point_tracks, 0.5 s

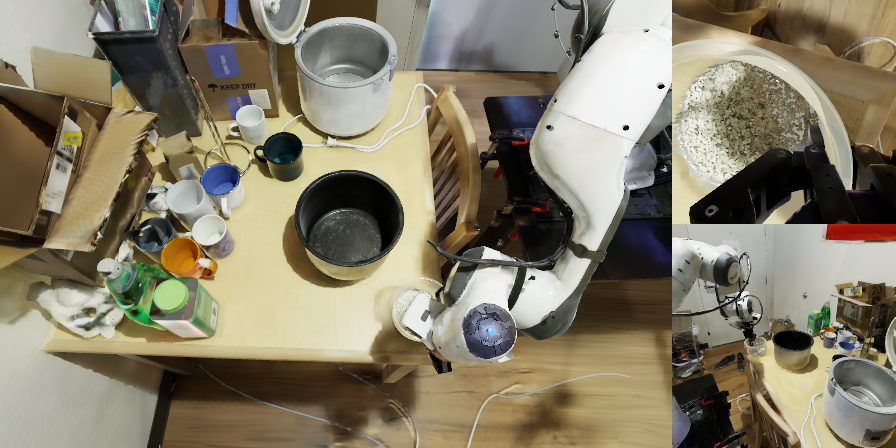R 197 250 833, -2 32 95, 19 93 -31, 10. Camera 887, 0 -45 -89
0: (442.3, 337.1, 0.719)
1: (425.0, 332.4, 0.837)
2: (428.6, 346.4, 0.828)

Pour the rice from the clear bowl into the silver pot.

0: (451.9, 329.8, 0.661)
1: (432.0, 326.1, 0.779)
2: (435.9, 341.0, 0.770)
